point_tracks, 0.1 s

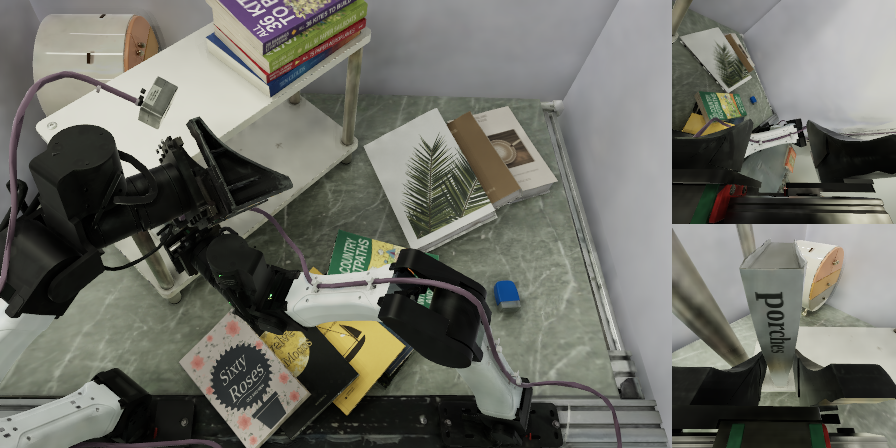R -263 7 891, -71 -60 37, 70 -60 38, 34. L -82 -43 628, 81 -40 43, 41 -13 -90, 83. Camera 957, 4 -51 -86
0: (221.7, 274.5, 0.846)
1: (161.4, 238.3, 0.880)
2: (188.3, 218.4, 0.901)
10: (166.3, 229.1, 0.576)
11: (278.7, 177.2, 0.582)
12: (252.1, 194.6, 0.674)

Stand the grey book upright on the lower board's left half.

0: (220.9, 273.6, 0.849)
1: (157.3, 239.4, 0.879)
2: (190.4, 215.2, 0.905)
10: (166.3, 229.1, 0.576)
11: (278.9, 177.3, 0.582)
12: (251.9, 194.7, 0.675)
